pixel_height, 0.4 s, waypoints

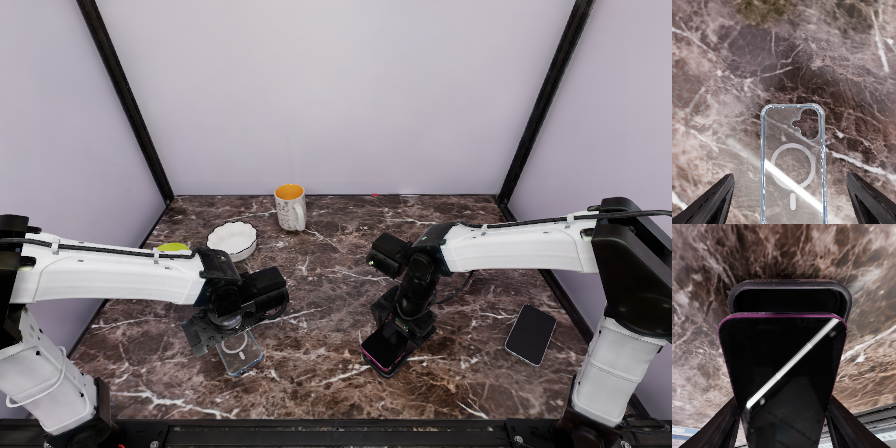R 120 608 360, -16 98 -7, 69 6 -72, 72. L -229 591 372, -29 88 37, 81 2 59, 94. Camera 654, 0 65 76, 100 0 0

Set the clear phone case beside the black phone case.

R396337038499500500485 L230330047500501500501
